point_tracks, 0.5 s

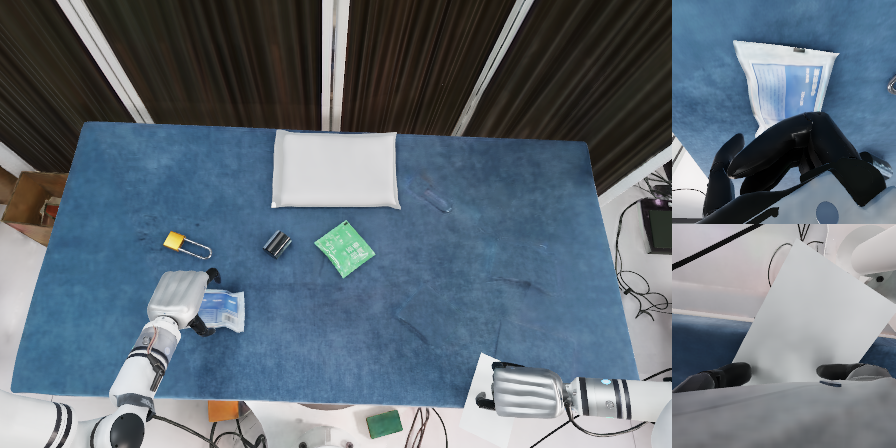R 307 314 825, -3 46 89, -99 7 -7, 53, tips -19 89 126, -31 133 143, -33 83 89, -45 83 72, -61 80 64. L -234 156 837, 38 38 84, 3 -92 40, 85, tips 4 78 137, 15 149 145, 23 84 90, 37 81 75, 53 79 68. Camera 885, 3 -38 -92
0: (526.6, 382.7, 0.719)
1: (519.1, 390.0, 0.827)
2: (481.2, 393.9, 0.822)
3: (-0.019, 0.089, 0.126)
4: (-0.031, 0.133, 0.143)
5: (-0.033, 0.083, 0.089)
6: (-0.045, 0.083, 0.072)
7: (-0.061, 0.080, 0.064)
10: (168.1, 290.3, 0.736)
11: (216.4, 279.4, 0.858)
12: (208.5, 334.5, 0.816)
13: (0.004, 0.078, 0.137)
14: (0.015, 0.149, 0.145)
15: (0.023, 0.084, 0.090)
16: (0.037, 0.081, 0.075)
17: (0.053, 0.079, 0.068)

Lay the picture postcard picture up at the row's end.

0: (523.7, 397.6, 0.696)
1: (525.7, 417.8, 0.794)
2: (465.5, 405.5, 0.799)
3: (-0.021, 0.082, 0.132)
4: (-0.031, 0.143, 0.144)
10: (167.9, 290.3, 0.736)
11: (216.5, 278.0, 0.859)
12: (208.2, 336.1, 0.815)
